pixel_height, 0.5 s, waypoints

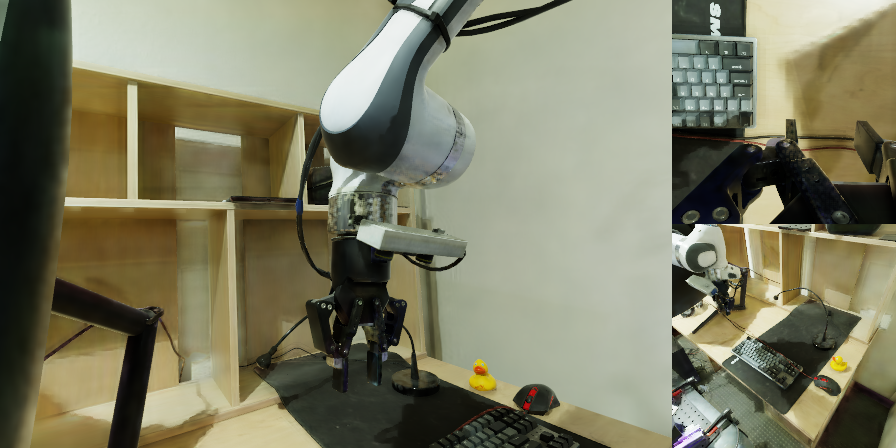R 19 155 399, -8 99 -9, -83 -12 -55, 47. Camera 367, 0 -7 100, 100 5 0

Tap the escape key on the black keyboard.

R365407156505501495467
